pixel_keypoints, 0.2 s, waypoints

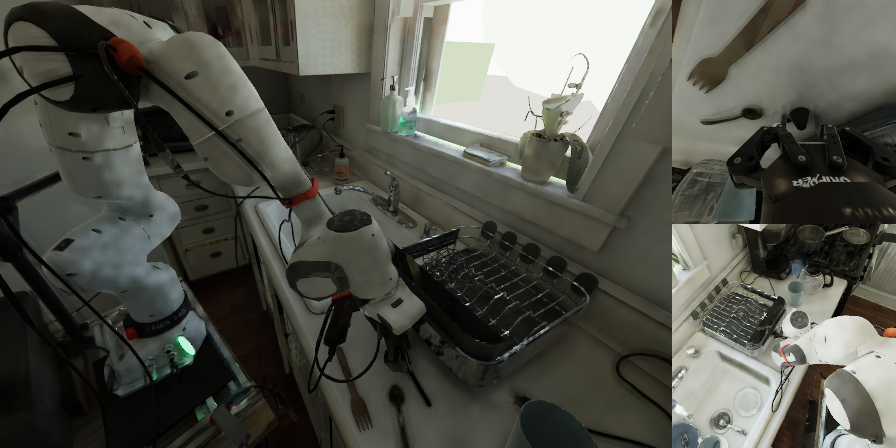R 144 276 565, 37 83 43, 24 -53 81, 47. Camera 553, 0 -84 -54

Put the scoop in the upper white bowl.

R551638499567721494568673503
